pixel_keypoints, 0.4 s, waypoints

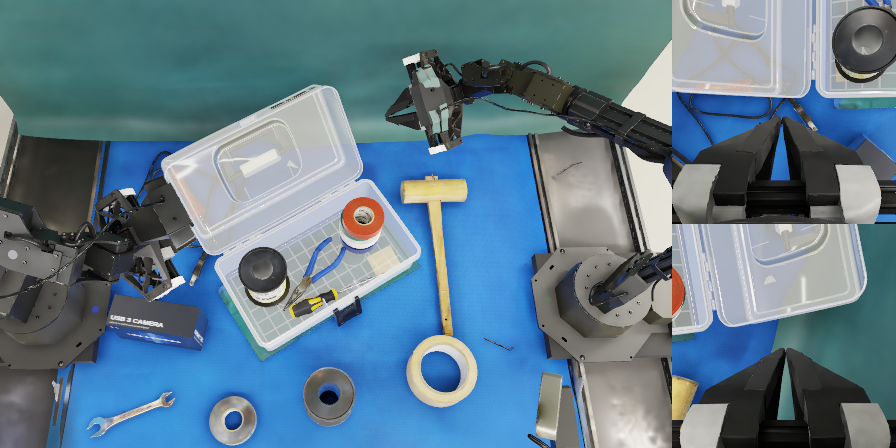R 91 -175 957, -74 14 65, -30 -94 -14, 0. L -238 19 868, 32 -11 94, 50 86 -7, 0. Camera 1018, 2 -40 -91

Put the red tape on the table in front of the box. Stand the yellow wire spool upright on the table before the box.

R629378486573433492569416496 L346606515393598514387581515
